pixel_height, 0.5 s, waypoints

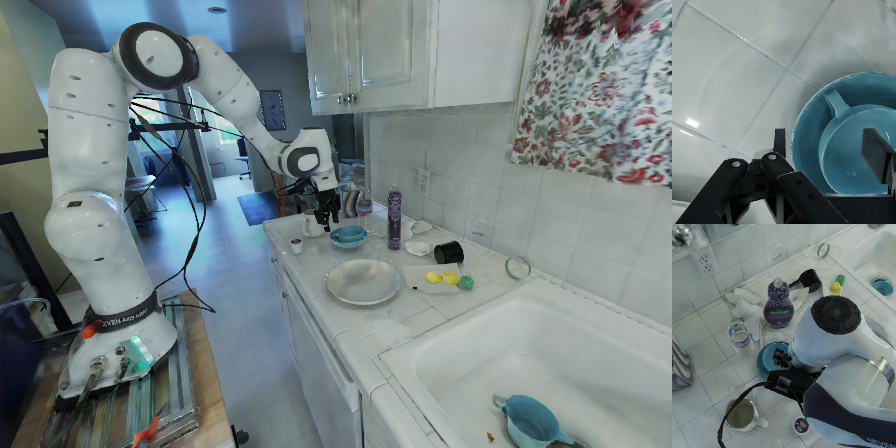R -43 384 916, 9 99 12, 50 -14 86, 59. Camera 486, -3 38 92, 100 7 0

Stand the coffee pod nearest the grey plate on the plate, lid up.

R298231086487501509513
